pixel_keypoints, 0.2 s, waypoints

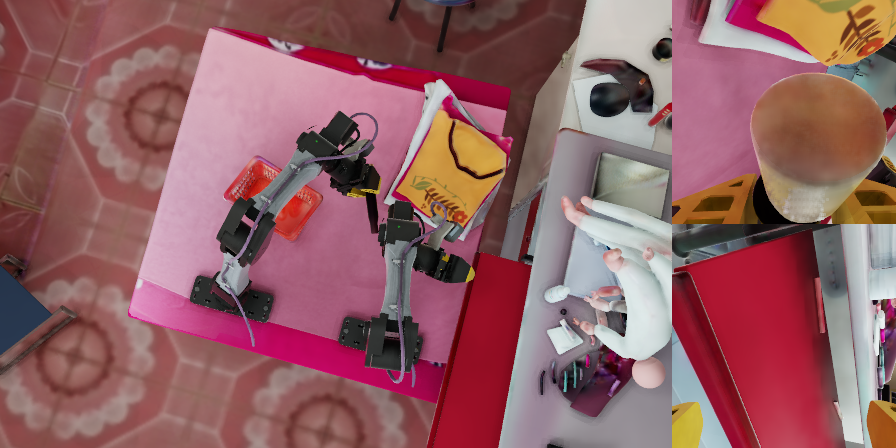R 280 104 1768, 89 30 34, 31 14 -94, 70. L 82 -79 1854, 68 46 58, 71 -18 -68, 27. Camera 1957, 0 -18 -98

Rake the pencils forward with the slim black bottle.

R581541497616558501635577499 L501416496542453497529459495
